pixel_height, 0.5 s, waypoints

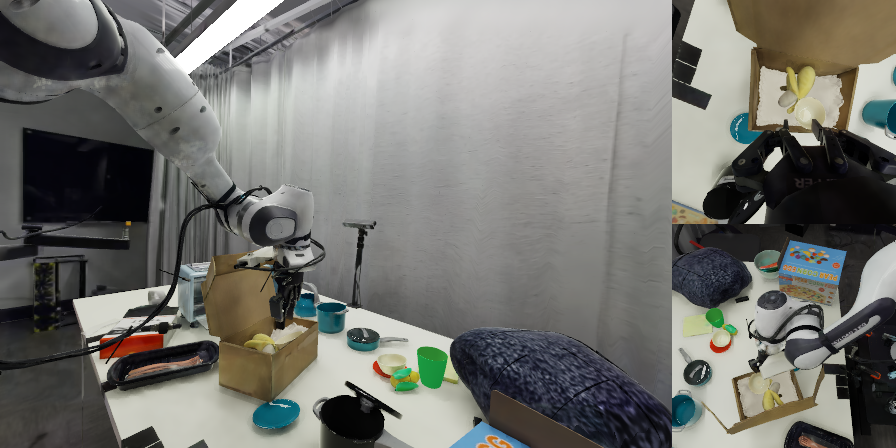R -121 284 696, -9 98 19, 29 -15 94, 45. Camera 444, 0 4 100, 100 -4 0

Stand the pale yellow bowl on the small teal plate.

R282345087503498498501
